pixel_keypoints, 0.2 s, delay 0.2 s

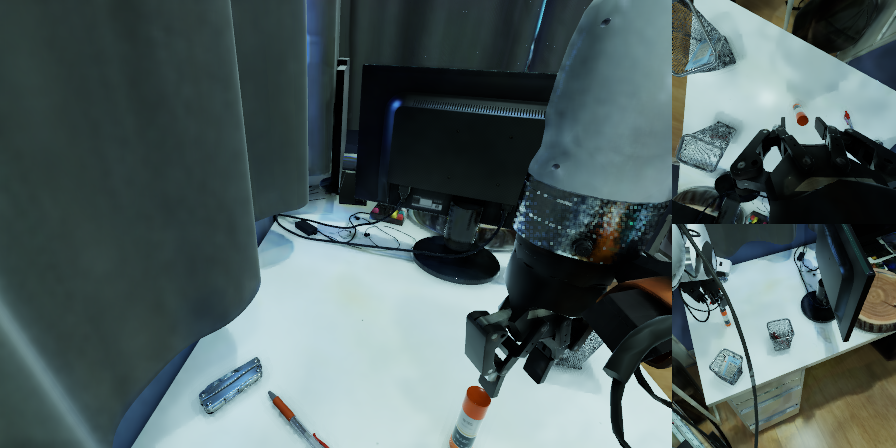R 185 161 341, -3 89 46, -96 10 -27, 55. Camera 448, 4 -88 -47

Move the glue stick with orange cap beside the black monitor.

R678608563675722555615746556
